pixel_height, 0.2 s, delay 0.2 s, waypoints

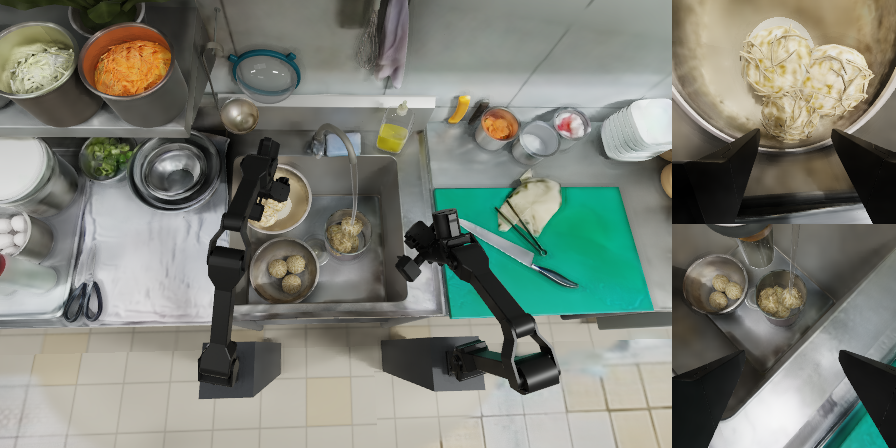R 259 1019 258, -34 89 31, 69 1 73, 86. L -185 1110 438, -21 97 9, -23 4 -97, 66. Camera 1403, 5 95 30, 100 -5 0

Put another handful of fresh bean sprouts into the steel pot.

R411247384501500500501 L257199245500500502504
